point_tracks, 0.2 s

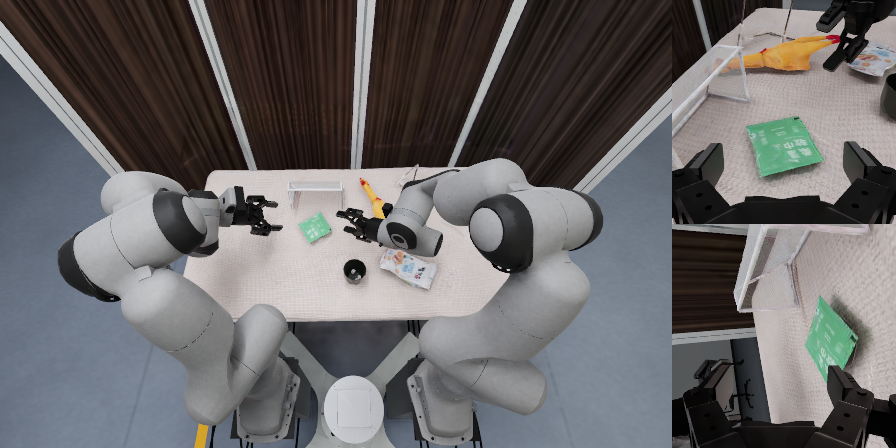R 25 -7 1134, -79 -20 58, 33 65 69, 68. L -192 -26 1132, 86 5 50, 25 82 -51, 85. Camera 1099, -1 -52 -85
0: (374.5, 229.4, 1.065)
1: (339.2, 212.9, 1.104)
2: (347.7, 230.2, 1.165)
10: (241.8, 213.8, 1.072)
11: (280.6, 229.3, 1.105)
12: (275.5, 203.7, 1.159)

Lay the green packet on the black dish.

done
